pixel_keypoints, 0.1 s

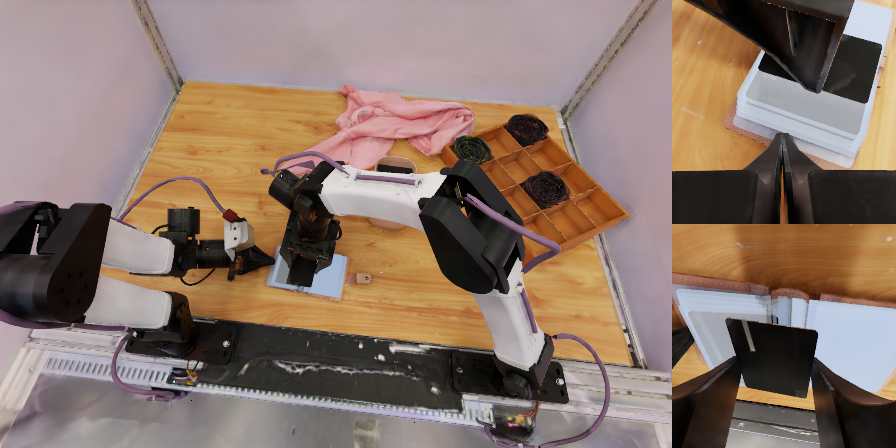R -68 84 747, -16 46 87, 97 23 6, 52. L -142 78 757, 93 1 38, 18 86 -48, 0. Camera 714, 0 -50 -86

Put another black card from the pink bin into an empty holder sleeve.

R475523500454554500484565500 L375560502434565507432553507
